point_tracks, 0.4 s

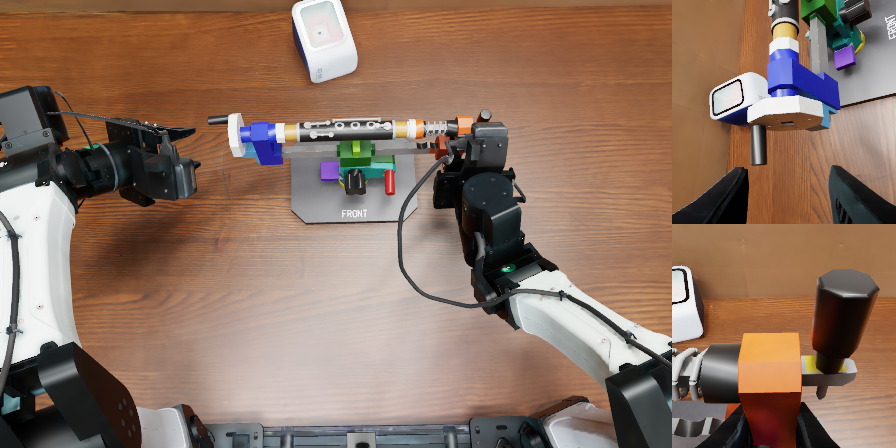R 180 -114 820, -3 -79 62, 100 -3 1, 21. L -194 -99 745, 69 -31 66, 3 92 39, 41. Camera 896, 0 -31 -95
0: (475.8, 209.3, 0.745)
1: (446.7, 145.7, 0.819)
2: (474.9, 144.9, 0.820)
10: (100.3, 171.1, 0.666)
11: (191.1, 170.9, 0.757)
12: (184.9, 125.8, 0.733)

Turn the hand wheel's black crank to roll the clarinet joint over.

0: (475.8, 209.3, 0.745)
1: (453.9, 145.5, 0.819)
2: (467.7, 145.1, 0.820)
10: (103.4, 171.6, 0.696)
11: (191.8, 171.4, 0.784)
12: (186.2, 128.5, 0.760)
